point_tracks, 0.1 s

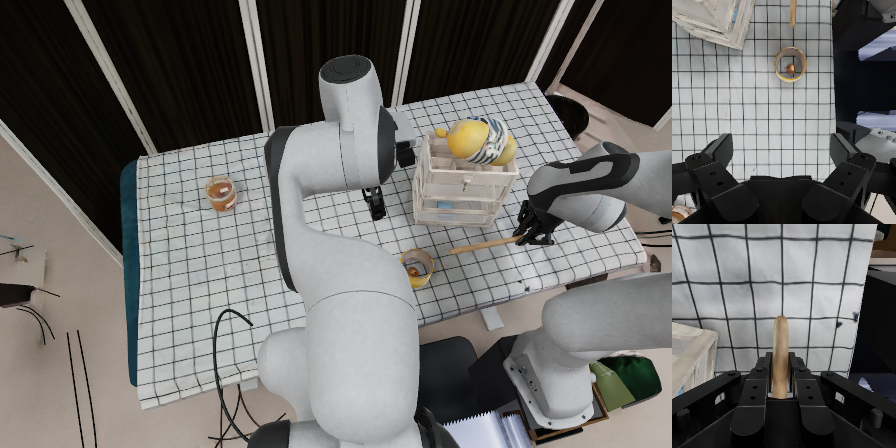R 471 33 1154, -26 53 81, 21 85 -49, 14. L 69 -52 886, 17 47 86, 23 83 -50, 85. Camera 1106, 0 -51 -86
0: (551.0, 210.8, 1.057)
1: (518.2, 231.3, 1.163)
2: (523.6, 242.7, 1.146)
10: (363.9, 160.8, 0.783)
11: (378.6, 219.4, 0.860)
12: (364.2, 176.4, 0.913)

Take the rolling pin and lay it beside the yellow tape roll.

0: (546.1, 214.1, 1.093)
1: (516.5, 236.5, 1.194)
2: (519.9, 243.1, 1.184)
10: (363.9, 160.9, 0.783)
11: (378.6, 219.5, 0.860)
12: (364.1, 176.5, 0.913)
